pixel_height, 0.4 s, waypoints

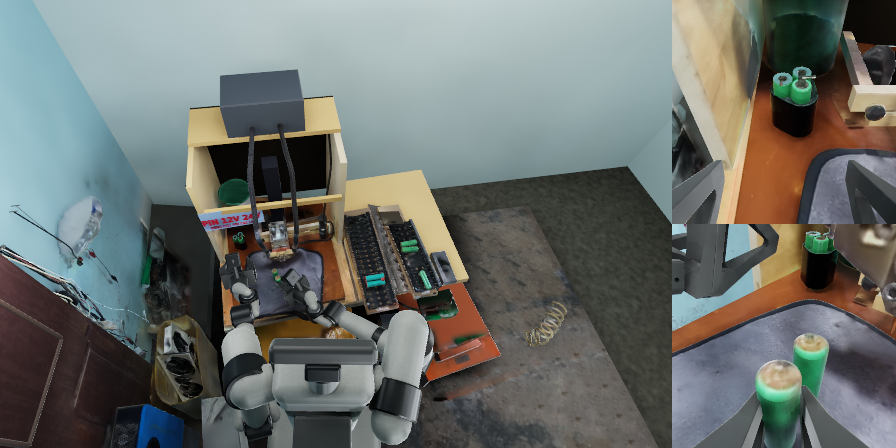R -169 1238 598, -79 25 56, 58 -1 82, 18. L -311 1199 650, -22 33 92, 97 0 24, 65. Camera 1291, 2 83 56, 100 -2 0

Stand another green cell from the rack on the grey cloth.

R279282046500500500516 L238262091500500500501
